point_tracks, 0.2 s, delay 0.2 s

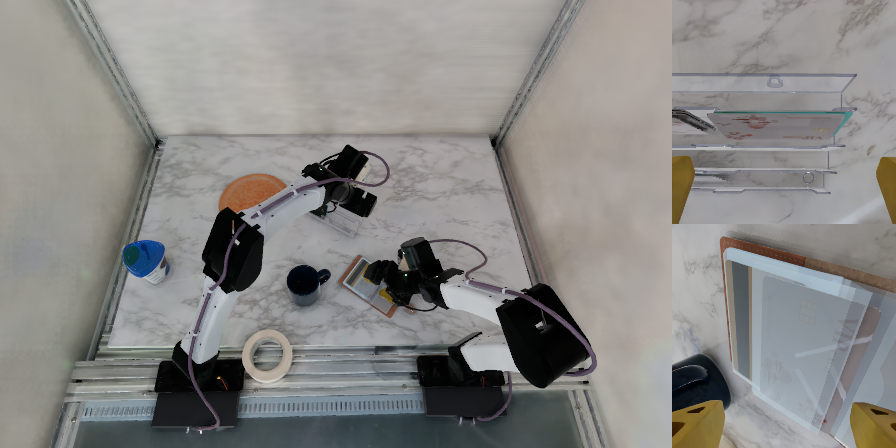R 101 159 997, -63 17 76, 65 64 40, 63. L 41 -72 1037, 25 5 97, 86 44 -25, 93. Camera 970, 2 -51 -86
0: (410.1, 282.4, 0.906)
1: (364.7, 275.3, 0.980)
2: (384.0, 293.7, 1.013)
10: (340.2, 191.6, 0.921)
11: (369.2, 206.4, 1.023)
12: (333.2, 188.8, 1.051)

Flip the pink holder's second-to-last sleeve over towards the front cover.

0: (404.5, 275.8, 0.909)
1: (360.1, 267.2, 0.985)
2: (379.9, 285.5, 1.020)
10: (340.2, 191.6, 0.921)
11: (369.3, 206.4, 1.023)
12: (333.2, 188.8, 1.051)
